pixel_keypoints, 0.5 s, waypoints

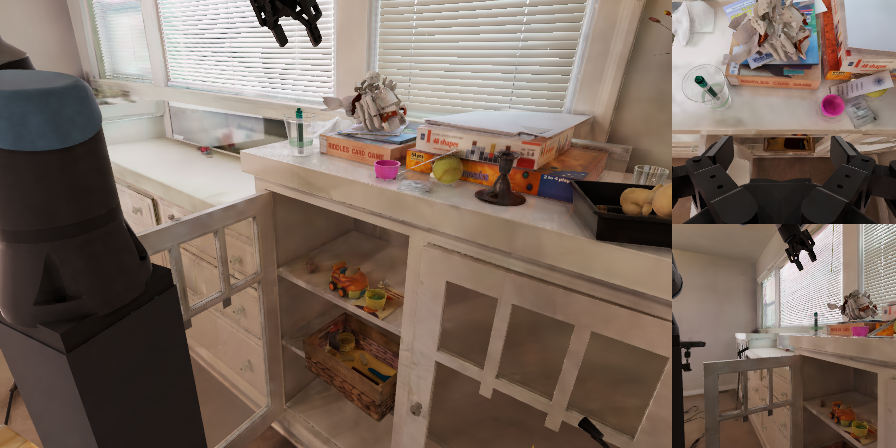R -71 -352 767, 35 61 71, 76 26 -60, 84. Camera 271, 0 -91 -41

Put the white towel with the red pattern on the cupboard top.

R433138496443229498483228493
